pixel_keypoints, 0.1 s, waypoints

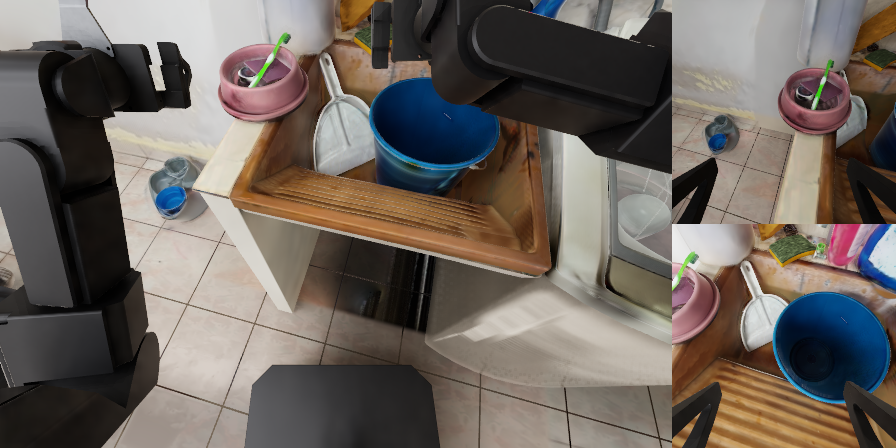R 110 -243 417, -4 -26 96, 100 -5 3, 93. L -248 -200 392, 0 -53 85, 100 1 1, 100. Base. Camera 742, 0 -49 -87

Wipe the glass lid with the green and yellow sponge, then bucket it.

R614188499540242499616241501 L247290499356273500269272500 B505499502
